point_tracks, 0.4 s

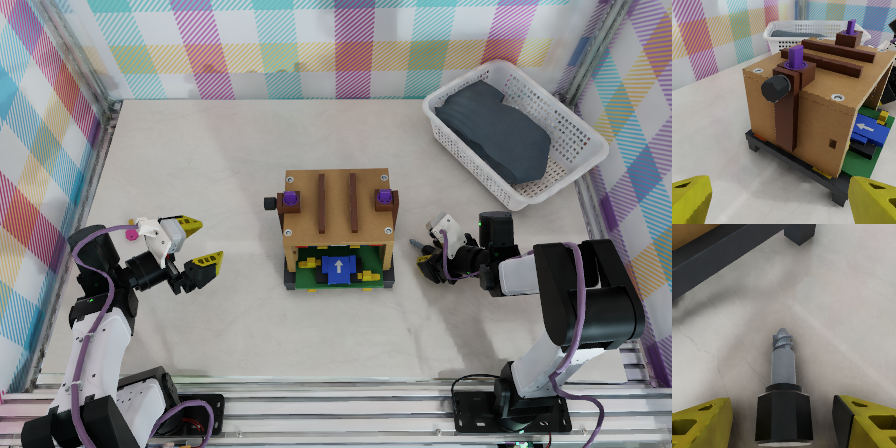R 197 59 1060, -56 -11 82, 67 -65 36, 50. L -225 30 883, 78 -42 46, 60 69 -40, 69. Camera 967, -1 -50 -87
0: (475.2, 262.5, 0.961)
1: (420.2, 263.7, 1.048)
2: (440.2, 241.3, 1.073)
10: (140.7, 273.2, 0.828)
11: (220.0, 259.7, 0.865)
12: (194.4, 223.7, 0.901)

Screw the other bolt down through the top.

0: (475.2, 262.5, 0.961)
1: (427.4, 255.6, 1.057)
2: (433.2, 249.1, 1.064)
10: (140.7, 273.2, 0.828)
11: (220.1, 259.8, 0.865)
12: (194.4, 223.7, 0.901)
